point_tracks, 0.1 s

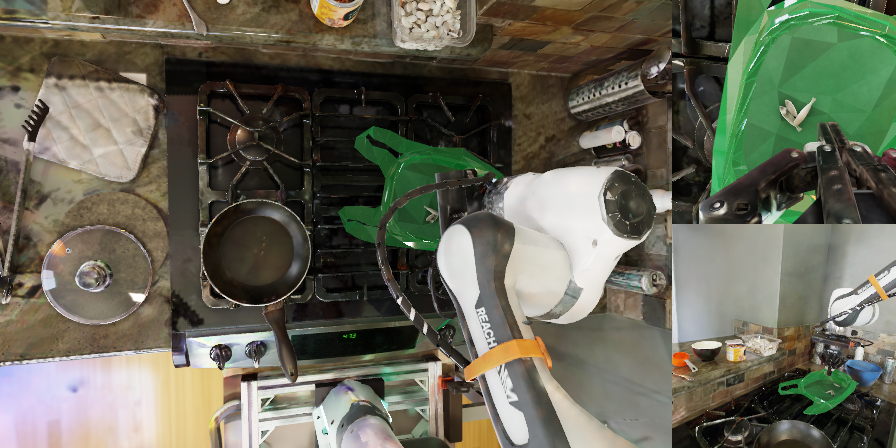R 213 -32 674, -19 -4 98, -10 -99 -6, 3. Camera 770, 21 1 -98
0: (486.0, 206.4, 0.557)
1: (448.2, 213.3, 0.675)
2: (447.3, 201.1, 0.674)

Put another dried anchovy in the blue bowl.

0: (495.6, 205.1, 0.548)
1: (454.9, 212.8, 0.666)
2: (453.9, 202.2, 0.665)
